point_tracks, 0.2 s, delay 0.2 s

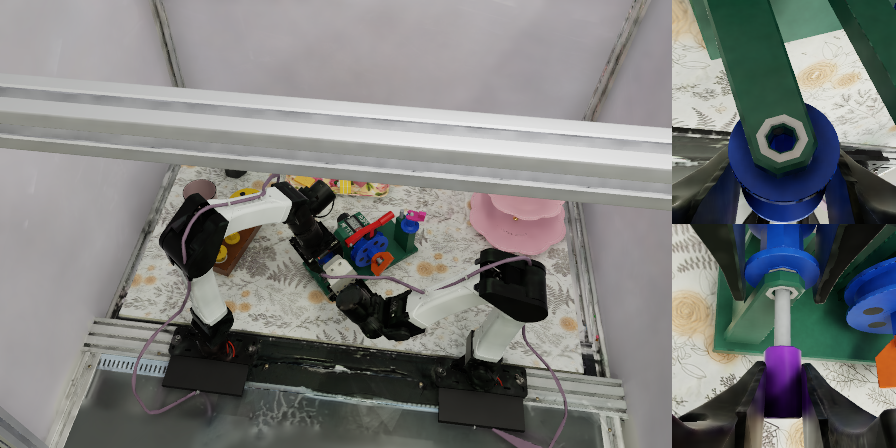R 24 142 1359, -39 -46 80, 78 -62 3, 18. L -8 105 1400, 35 59 73, 79 -60 10, 39. Camera 1262, 0 -62 -78
0: (369.2, 316.0, 1.263)
1: (340.0, 290.8, 1.358)
2: (352.9, 280.5, 1.359)
10: (313.5, 239.4, 1.312)
11: (342.4, 260.6, 1.403)
12: (322.7, 275.7, 1.397)

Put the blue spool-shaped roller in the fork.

0: (365.2, 311.9, 1.267)
1: (339.1, 284.8, 1.362)
2: (345.8, 279.4, 1.363)
10: (313.6, 239.5, 1.312)
11: (335.9, 265.6, 1.401)
12: (329.2, 270.7, 1.399)
